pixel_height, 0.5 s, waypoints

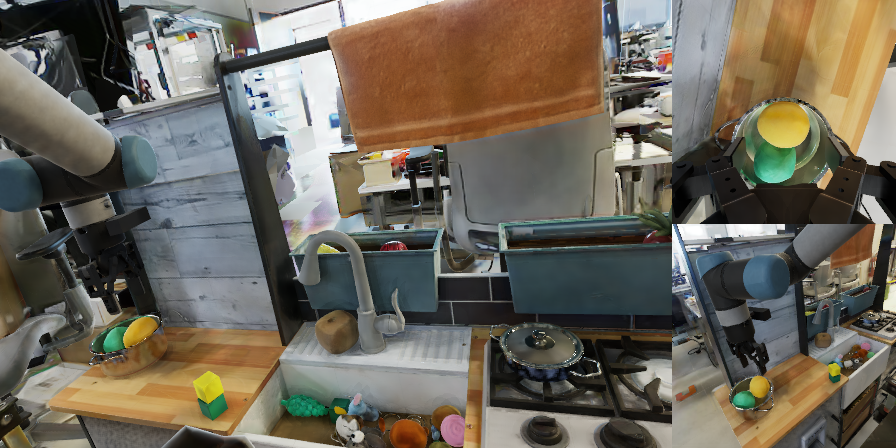R -461 293 702, 6 100 -5, -8 -4 -100, 70. Camera 428, -6 30 95, 98 19 0

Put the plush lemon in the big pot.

R127298137500500500501
